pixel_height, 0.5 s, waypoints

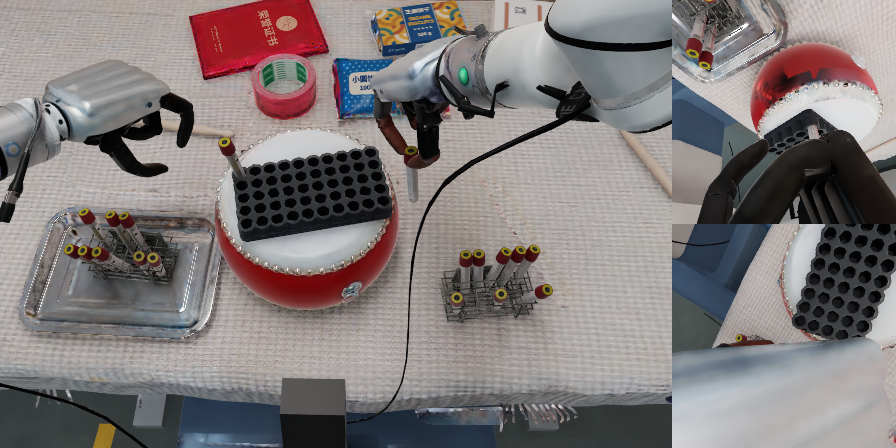R 70 491 377, -17 93 -33, -47 22 85, 13, tips -12 96 117, -29 110 147, -27 73 82, -42 76 72, -57 80 60. L -194 516 401, 49 86 -14, 50 -15 85, 28, tips 8 98 123, 28 123 146, 27 80 87, 42 86 73, 58 86 61. Camera 722, -1 86 51, 100 2 0

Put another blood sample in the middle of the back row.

R277133241511460524487i500500500 L125202115472485507507t500500499
